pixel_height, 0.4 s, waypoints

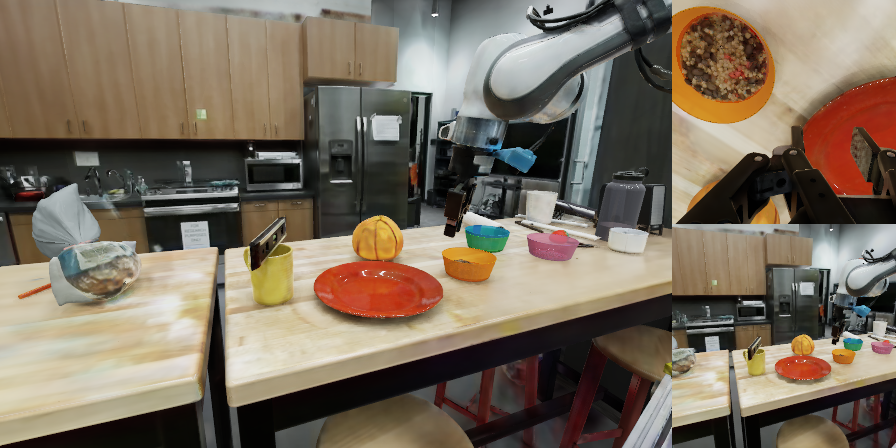R 237 167 622, -13 99 11, -55 2 -84, 40. Camera 299, 0 24 97, 100 1 0

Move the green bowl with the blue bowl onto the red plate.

R479215131511488479501
